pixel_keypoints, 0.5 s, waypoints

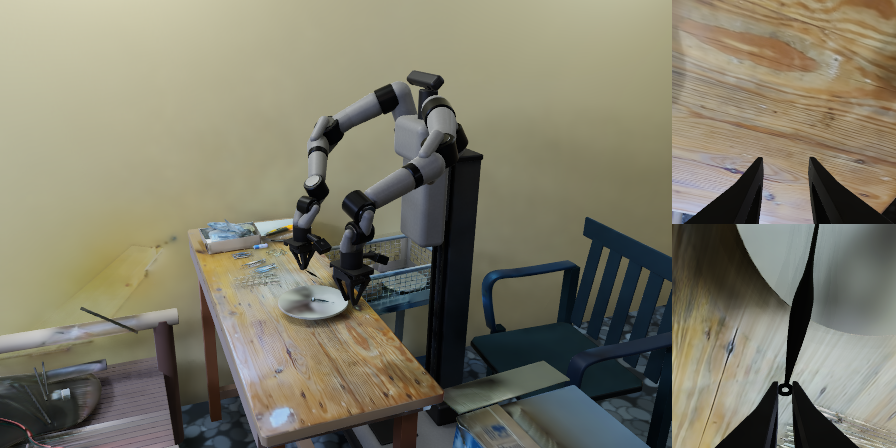R -101 130 1863, 1 94 35, -72 25 -65, 8. L 38 188 1518, 0 95 32, 61 26 -75, 28. Camera 839, 0 -94 -34

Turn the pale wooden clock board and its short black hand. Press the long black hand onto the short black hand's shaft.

R472527449475582450471586450 L516545500522617498508605502
